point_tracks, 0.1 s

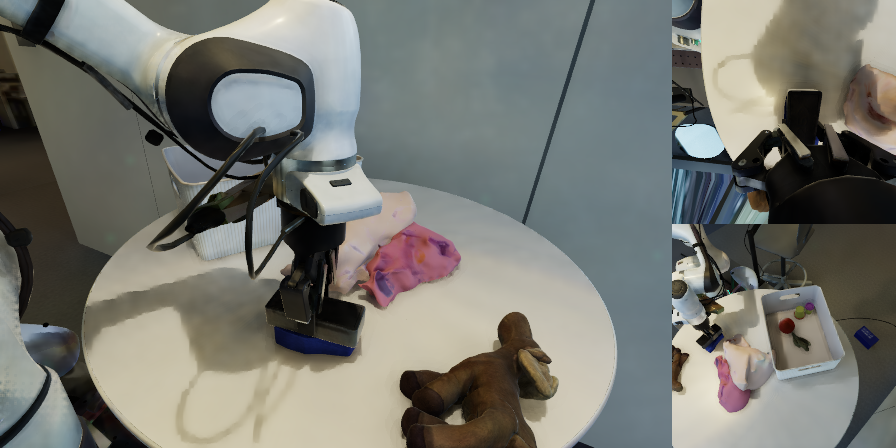R -29 119 441, -3 90 44, 30 -41 86, 51. Camera 353, 3 -90 -44
0: (313.7, 233.5, 0.388)
1: (303.9, 331.7, 0.411)
2: (322.8, 297.0, 0.472)

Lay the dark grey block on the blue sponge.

0: (315.0, 230.9, 0.388)
1: (302.8, 333.5, 0.404)
2: (325.5, 291.9, 0.477)
